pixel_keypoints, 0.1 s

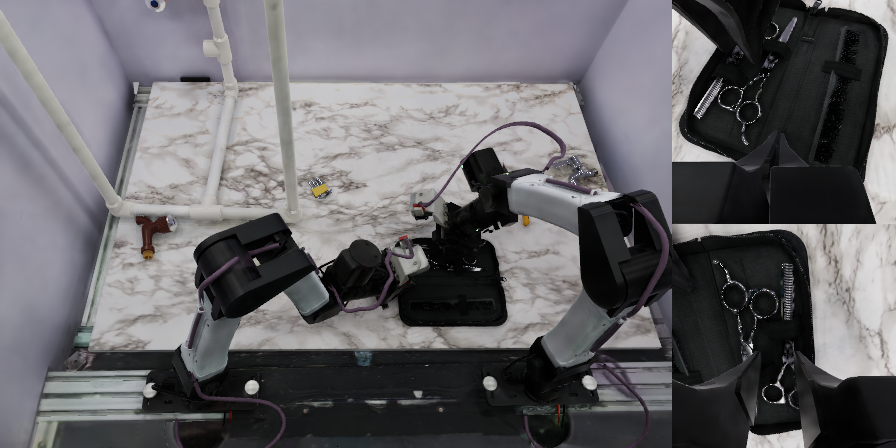R 228 50 1029, -51 41 75, 11 -84 53, 33. L 151 117 999, 87 -8 49, 34 82 -47, 0. Camera 942, 1 -50 -86

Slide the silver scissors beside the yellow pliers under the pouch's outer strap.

R659492461613544468615506470 L529588492585579479581566479
